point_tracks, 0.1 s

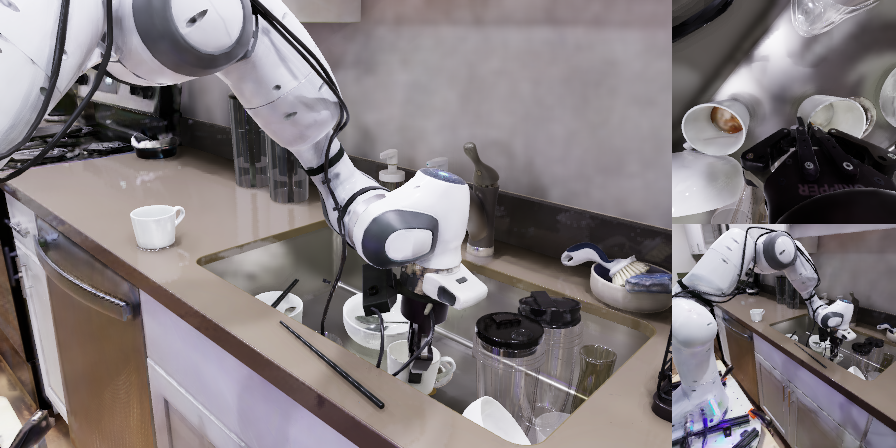R 130 247 934, -7 92 38, 5 -38 93, 6. Camera 436, 0 -94 -34
0: (424.0, 311.2, 0.889)
1: (415.4, 379.3, 0.922)
2: (414.1, 369.6, 0.946)

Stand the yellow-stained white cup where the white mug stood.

0: (427.8, 303.6, 0.884)
1: (420.4, 371.2, 0.920)
2: (424.4, 364.6, 0.937)
